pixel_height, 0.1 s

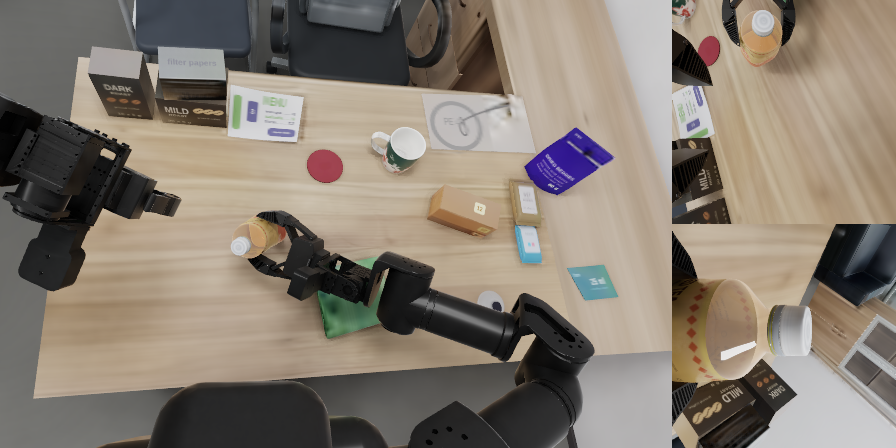R 8 828 262, -83 31 46, 20 -60 78, 76. L -145 631 251, 16 94 31, -92 2 40, 54. Camera 946, 20 92 33, 98 -21 0

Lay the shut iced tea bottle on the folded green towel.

R258235117502498496459 L153194315500500500501
